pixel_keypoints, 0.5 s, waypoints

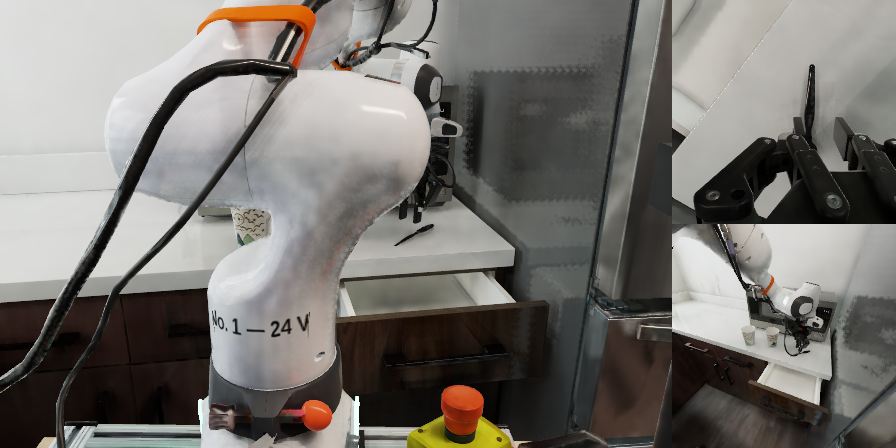R 157 -18 1187, -1 95 32, -74 -22 63, 32. Camera 443, -1 -94 -34

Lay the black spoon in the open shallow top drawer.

R576434511582519515565511511
